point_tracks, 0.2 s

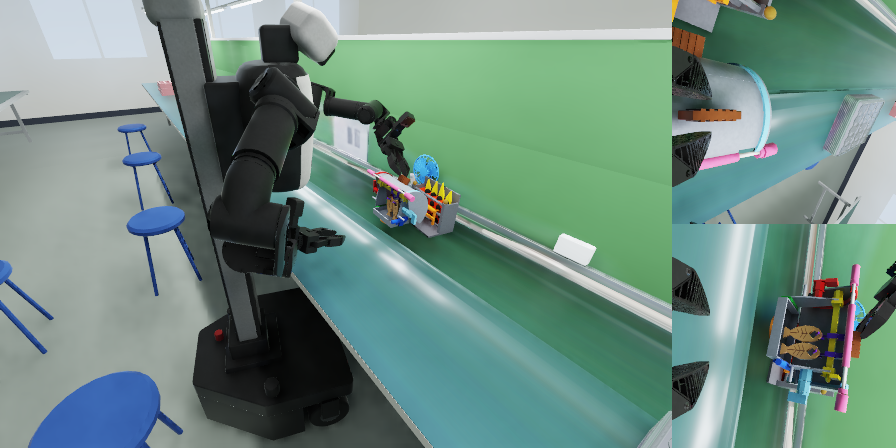R 8 37 1008, 72 -7 69, 67 32 -67, 40. L 248 -187 1152, 18 84 -52, -81 -17 -56, 28. Camera 647, 0 -86 -51
0: (309.9, 239.2, 0.925)
1: (332.4, 232.1, 1.028)
2: (344.9, 238.5, 0.988)
10: (393.4, 151.0, 1.214)
11: (397.7, 172.3, 1.139)
12: (406.6, 175.6, 1.165)

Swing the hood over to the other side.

0: (309.9, 239.2, 0.925)
1: (332.4, 232.1, 1.028)
2: (344.9, 238.5, 0.987)
10: (393.7, 152.2, 1.211)
11: (398.3, 173.6, 1.136)
12: (406.8, 176.8, 1.162)
